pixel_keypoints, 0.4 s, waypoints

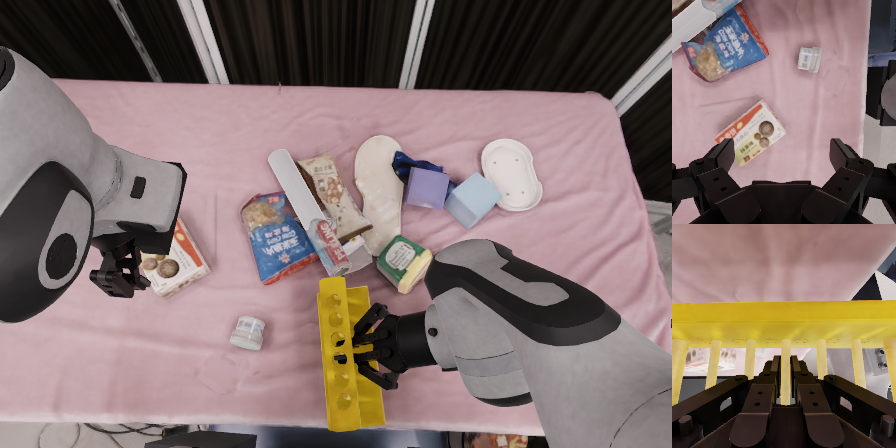R 17 201 699, -81 29 51, 9 92 -38, 9. L -240 32 575, -2 37 93, -8 92 -37, 85. Camera 845, 1 -36 -93

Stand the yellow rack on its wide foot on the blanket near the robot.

R569668579502674558502692563
